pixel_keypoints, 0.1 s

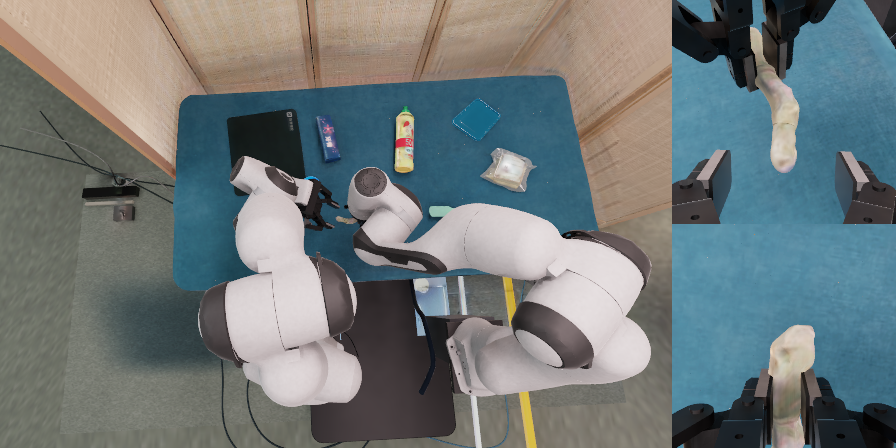R 73 -19 1097, 0 22 98, 24 95 -21, 14. L -12 -25 1091, 69 33 65, -25 95 -22, 53. Camera 1183, 0 -22 -98

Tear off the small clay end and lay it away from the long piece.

R527475500524486499525496501 L470468511497506511502475509
